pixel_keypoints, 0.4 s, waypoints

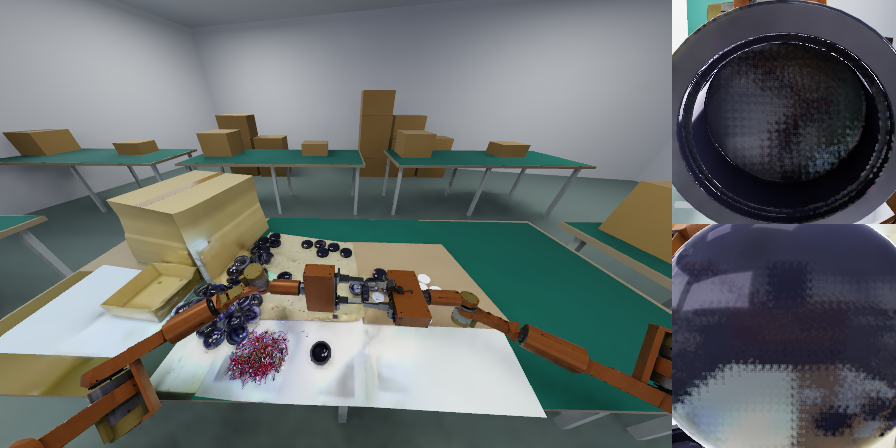R 90 201 542, -100 -4 6, 7 -53 84, 62. L 63 193 542, 100 3 -6, 0 -85 -52, 80. Base. Camera 635, 0 -84 -54

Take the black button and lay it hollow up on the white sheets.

R573607499532621506530589493 L484598500526588512525613489 B500500499
